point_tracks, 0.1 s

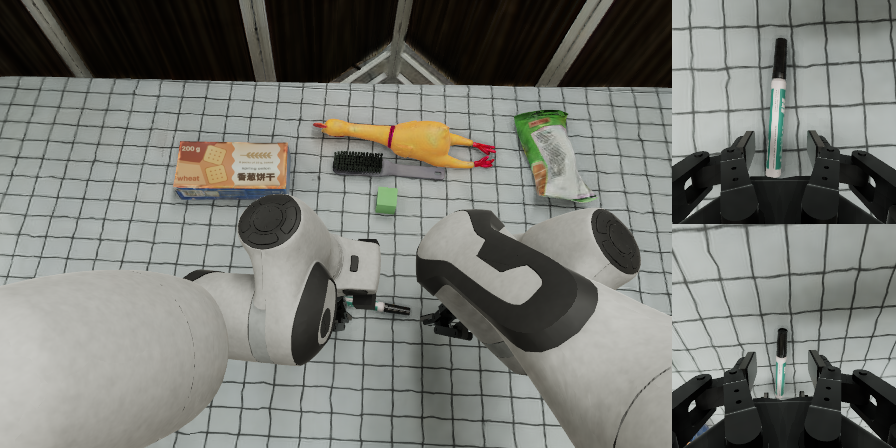R 146 117 772, -38 31 87, -10 92 -37, 46. L 15 121 816, 26 38 89, -10 92 -37, 47. Camera 850, 1 -37 -93
0: (481.0, 284.5, 0.667)
1: (432.2, 279.7, 0.784)
2: (430.7, 322.3, 0.759)
10: (324.6, 277.7, 0.709)
11: (343.2, 319.7, 0.804)
12: (347.1, 279.2, 0.828)

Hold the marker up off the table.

0: (481.1, 284.5, 0.667)
1: (432.2, 279.5, 0.784)
2: (430.7, 322.4, 0.759)
10: (325.8, 277.6, 0.714)
11: (344.1, 319.6, 0.808)
12: (348.3, 279.2, 0.832)
